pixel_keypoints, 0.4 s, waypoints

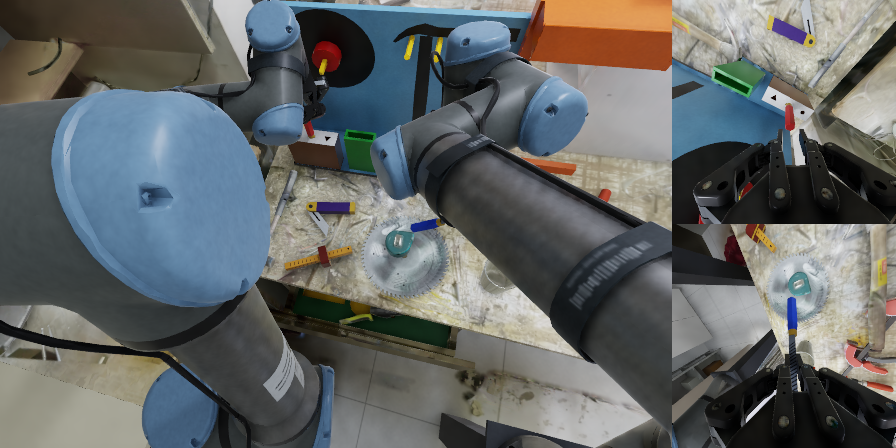R 227 -13 676, 17 69 71, 58 -65 50, 11. L -76 -261 841, 6 8 100, -95 31 3, 27. Camera 1296, -14 -39 -91

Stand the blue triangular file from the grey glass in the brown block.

R608409592574474595575463589 L426344461453384461470357439
